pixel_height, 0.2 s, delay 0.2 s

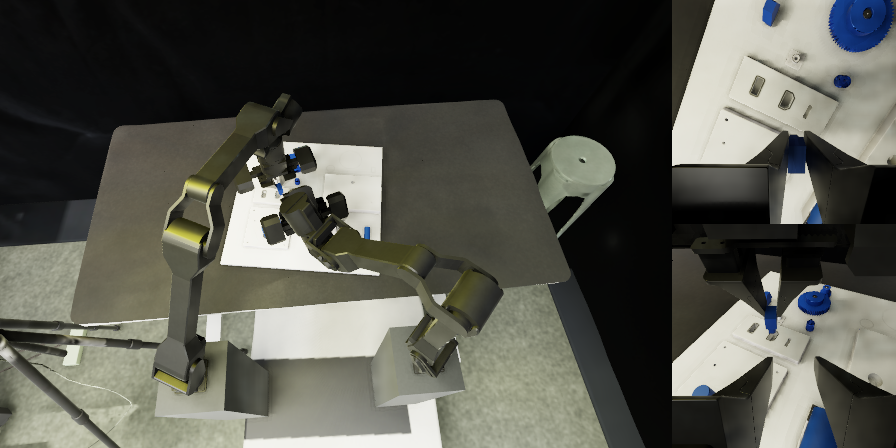R -92 760 450, -34 53 78, 92 2 39, 30. L -145 776 519, -4 99 10, 93 0 36, 9. Camera 865, 0 88 47, 100 0 0

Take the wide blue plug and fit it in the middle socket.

R309209103483507496499 L277183084500511501491
